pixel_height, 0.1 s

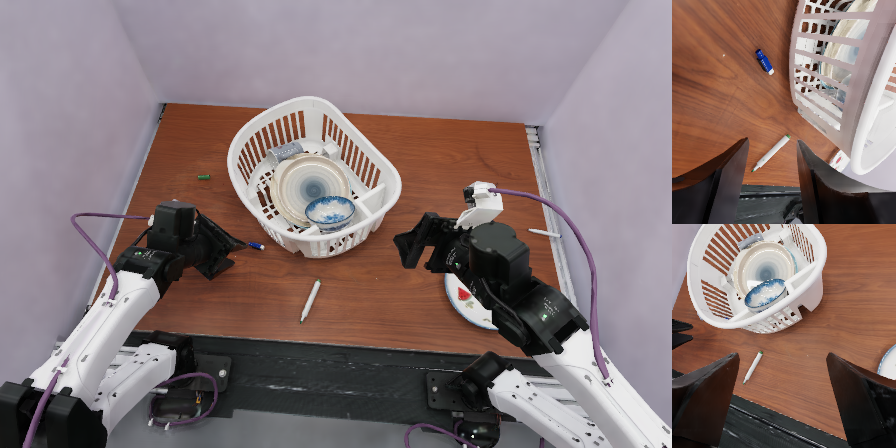R 161 632 328, -34 41 85, 90 40 17, 87. L -208 781 368, 25 78 57, 60 -59 54, 48. Camera 906, 1 87 49, 100 -1 0

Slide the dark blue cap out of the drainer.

R421238274 L234253103481482490494
